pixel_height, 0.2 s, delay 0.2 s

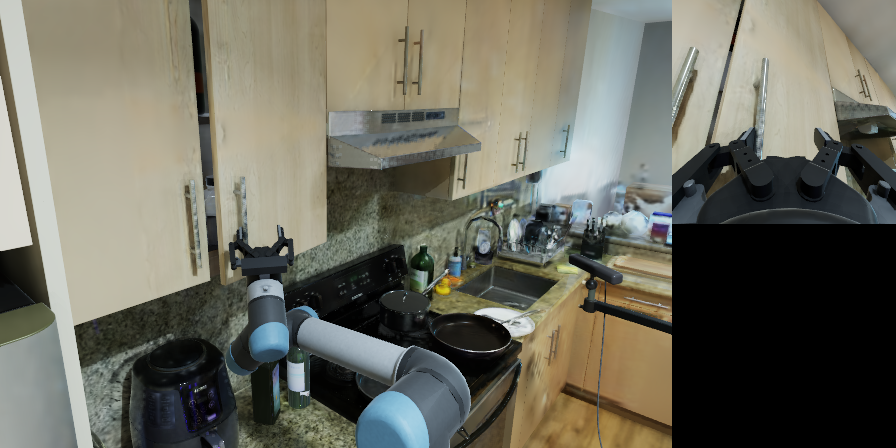R -175 297 1004, -17 -57 80, 98 0 20, 78. Camera 1011, 0 27 96, 100 0 0

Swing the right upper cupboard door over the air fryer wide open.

R271231716501499501499
